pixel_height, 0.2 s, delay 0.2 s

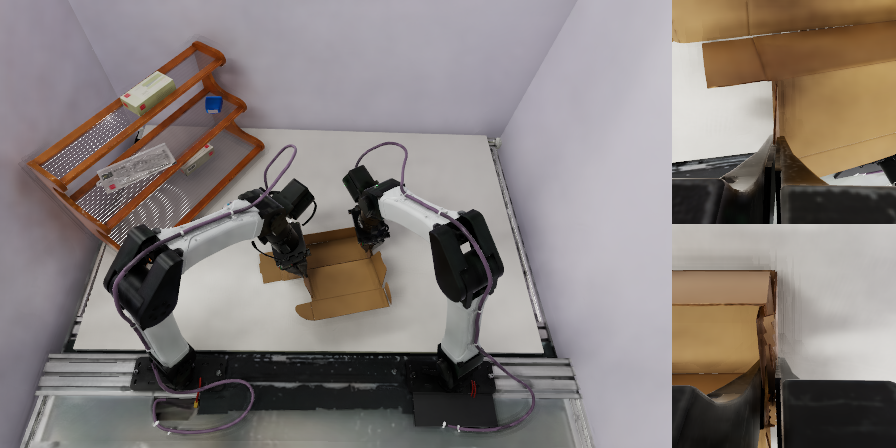R 126 933 503, -2 98 21, 98 -3 22, 7. L -36 878 402, 30 95 4, 92 -30 26, 1. Camera 969, 4 85 52, 100 -5 0

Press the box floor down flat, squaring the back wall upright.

R366244037502501502493 L305271090497504520515
